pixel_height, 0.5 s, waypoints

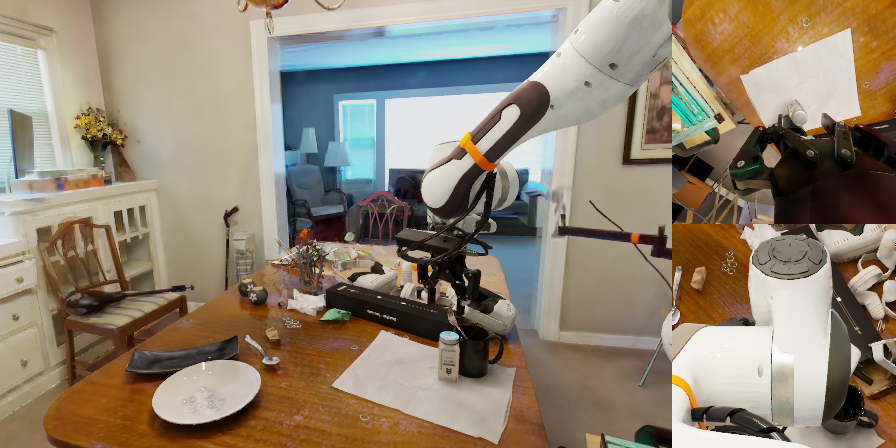R 230 346 787, -1 100 -1, -64 0 77, 68. Camera 535, 0 20 98, 100 1 0

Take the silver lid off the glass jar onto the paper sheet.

R446306186500505499499
